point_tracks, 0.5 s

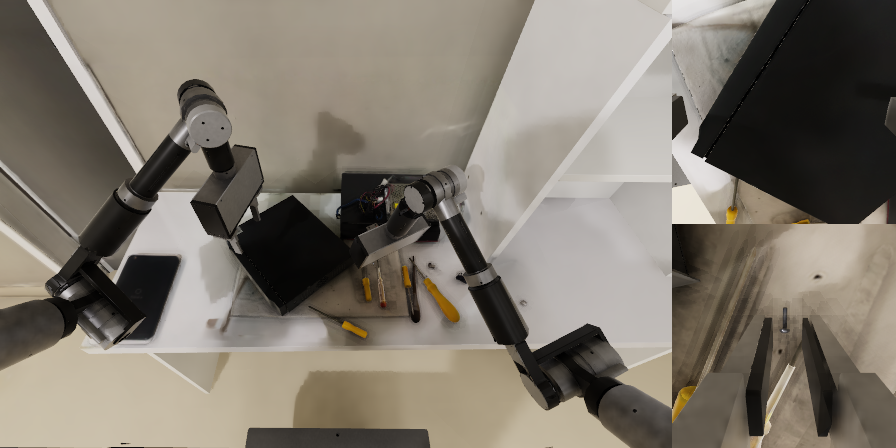R 94 81 769, -12 42 90, 88 -38 29, 12. L -184 16 665, 2 64 77, 26 -75 61, 80. Base. Camera 684, 0 -63 -78
0: (388.6, 239.0, 0.661)
1: (369.6, 260.5, 0.764)
2: (380.7, 255.2, 0.773)
10: (231.9, 190.2, 0.572)
11: (257.3, 214.2, 0.695)
12: (236.4, 251.1, 0.634)
base: (0.000, 0.000, 0.000)

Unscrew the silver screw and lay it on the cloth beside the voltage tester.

0: (401.8, 229.7, 0.596)
1: (370.1, 259.4, 0.692)
2: (400.6, 244.8, 0.715)
10: (232.0, 190.3, 0.572)
11: (257.4, 214.1, 0.696)
12: (236.3, 251.3, 0.634)
base: (0.000, 0.000, 0.001)
